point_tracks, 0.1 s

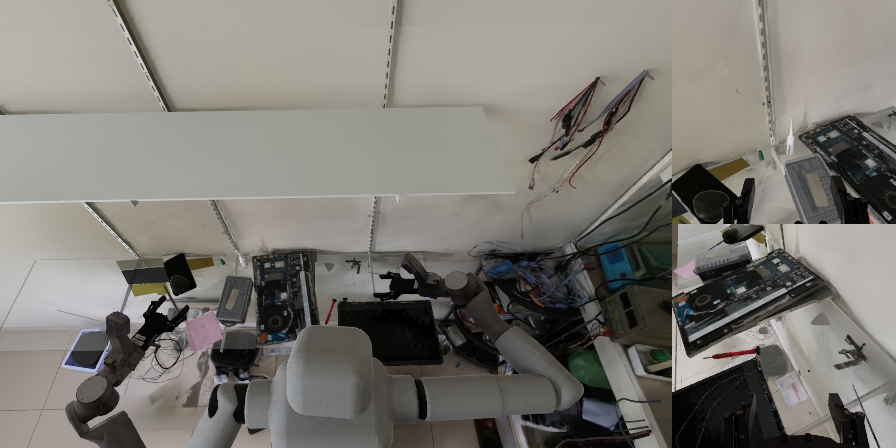R 148 208 1156, -84 8 54, 35 -68 64, 69. L -456 227 967, 36 -62 70, 93 30 -21, 70. Camera 1182, 0 -55 -83
0: (414.6, 286.4, 1.091)
1: (376.6, 296.8, 1.127)
2: (383.7, 275.5, 1.185)
10: (141.5, 341.5, 0.883)
11: (187.2, 310.5, 0.957)
12: (160.4, 299.2, 0.976)

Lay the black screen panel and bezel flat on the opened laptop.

0: (418.7, 291.4, 1.088)
1: (379.4, 299.6, 1.117)
2: (386.7, 279.0, 1.178)
